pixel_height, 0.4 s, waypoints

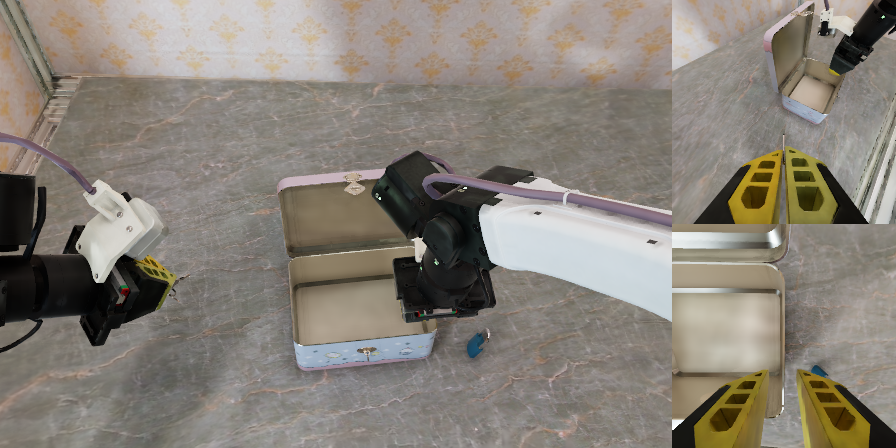R 104 631 370, -1 98 22, 99 -1 11, 25. L -189 528 345, 63 62 46, 59 0 -81, 0. Camera 697, -1 78 62, 100 2 0

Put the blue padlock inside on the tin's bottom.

R459305095492507500501 L164280169500501500499
